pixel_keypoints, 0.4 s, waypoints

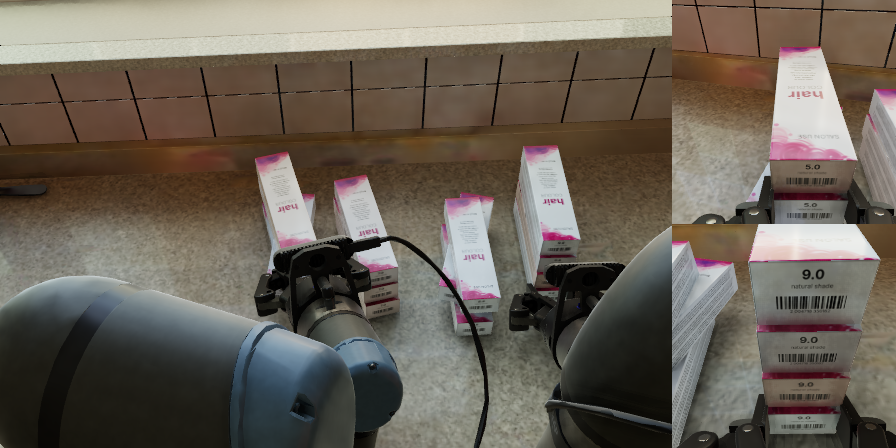R 278 89 1061, 1 -27 96, 100 -4 -2, 45. L -45 49 1035, -22 -36 91, 96 -23 14, 45. Camera 897, -4 -65 -76

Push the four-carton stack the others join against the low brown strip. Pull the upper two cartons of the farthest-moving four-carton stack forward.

R737653495690600496736598496 L483617495486546494443561496
